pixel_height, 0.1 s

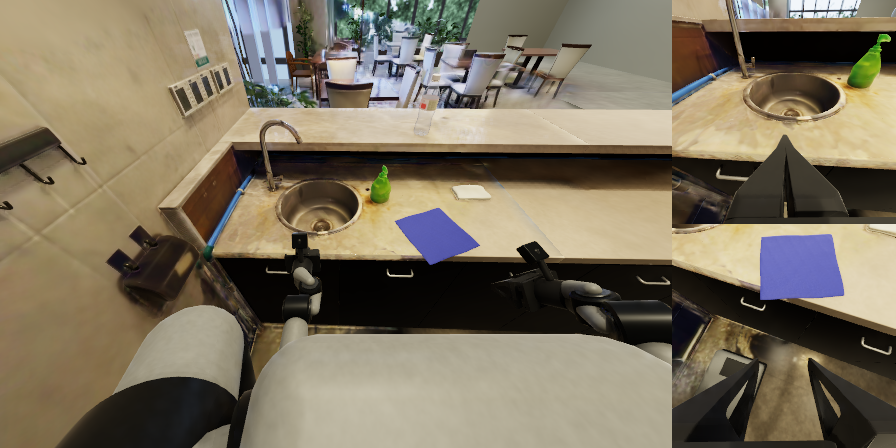R 441 509 276, -21 76 61, 94 0 33, 59. L -102 548 437, -4 23 97, 100 0 4, 0. Base. Camera 629, 0 72 70, 100 0 0

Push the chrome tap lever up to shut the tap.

R504284121500500500499 L305246081500500500500 B508506500
